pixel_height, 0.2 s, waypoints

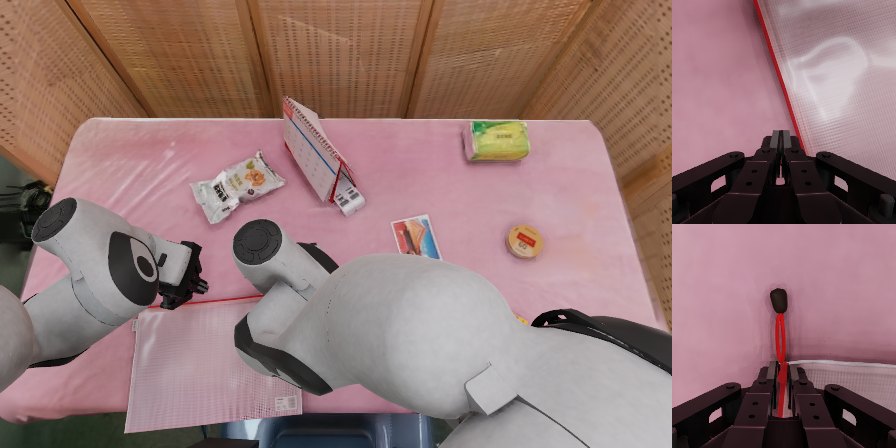R -109 810 169, 0 100 0, 16 0 -99, 8. L -284 764 169, 25 97 -6, -21 0 -98, 1. Camera 835, -1 93 37, 100 1 0

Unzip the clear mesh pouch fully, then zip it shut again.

R305294032500517500492 L201286070500500500499
